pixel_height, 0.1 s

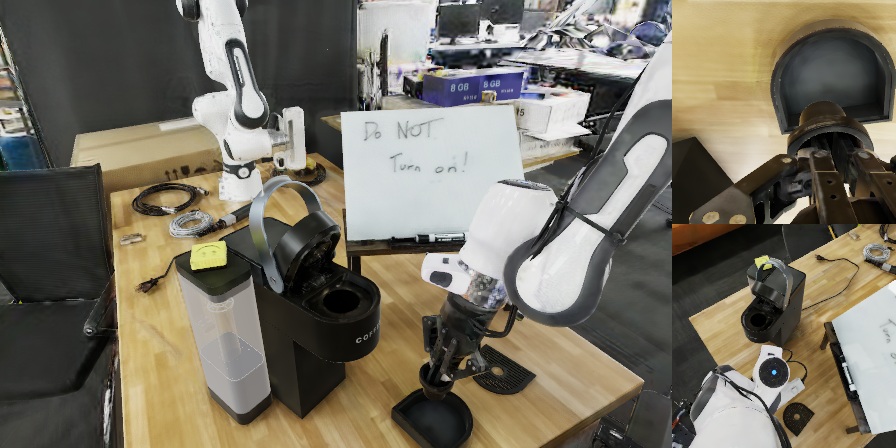R 146 560 477, -29 95 -11, 45 3 -89, 11. Camera 669, -2 48 88, 100 4 0

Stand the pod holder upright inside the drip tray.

R439389091496497498540
